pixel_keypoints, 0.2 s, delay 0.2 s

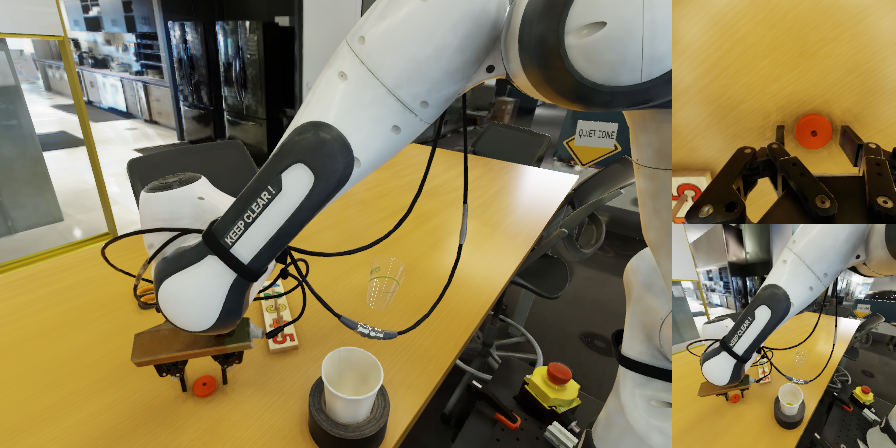R -214 256 587, -4 90 44, -96 8 -26, 58. Camera 516, 5 -90 -44

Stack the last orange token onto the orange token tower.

R360650499395728500342743497
